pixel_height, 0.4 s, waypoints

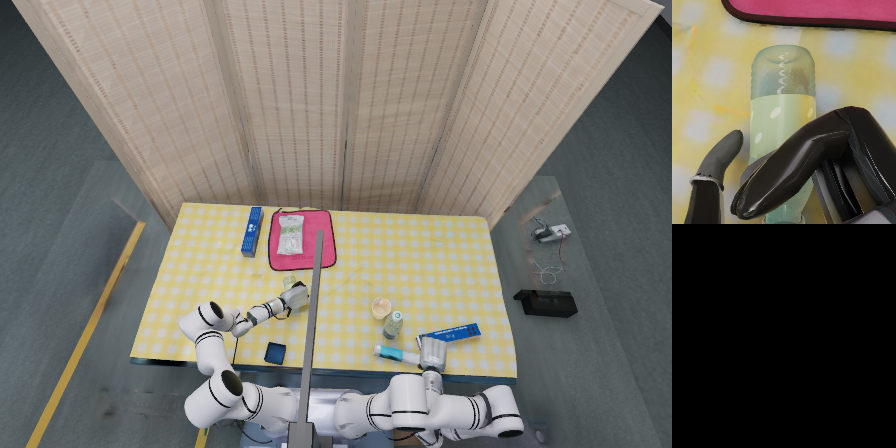R 333 1291 298, -23 96 19, 20 -14 97, 68, tips -17 86 132, -25 143 137, -30 87 92, -42 91 72, -59 88 68. L -137 1389 555, -24 86 45, 96 14 24, 64, tips 8 83 129, 24 136 140, 32 81 94, 39 80 74, 53 87 60. Camera 1418, 2 84 54, 100 -3 0

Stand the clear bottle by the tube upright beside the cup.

R422354128499500499498t500500500i500500500 L292293029501500500463t498506494i500494499
